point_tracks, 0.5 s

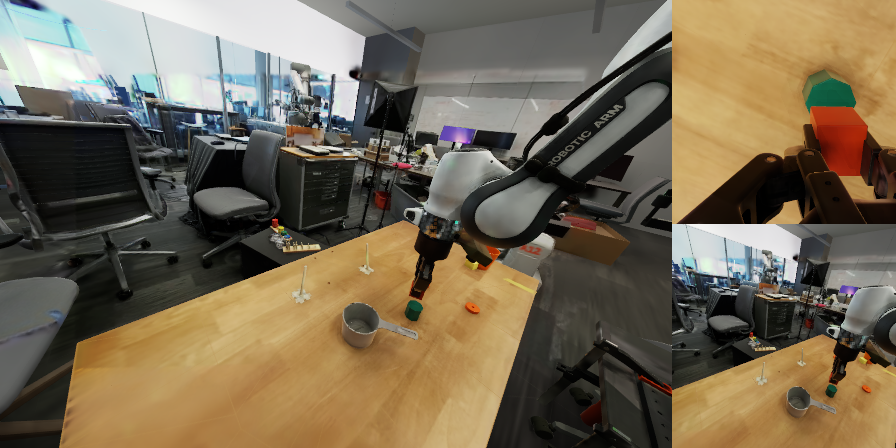R 210 168 545, -11 89 44, -39 37 -85, 28. Camera 452, 12 -89 -44
0: (430.6, 250.0, 0.492)
1: (417.1, 283.1, 0.565)
2: (415.9, 294.8, 0.524)

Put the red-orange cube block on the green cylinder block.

0: (437.3, 249.7, 0.482)
1: (422.1, 286.7, 0.543)
2: (421.6, 291.6, 0.526)
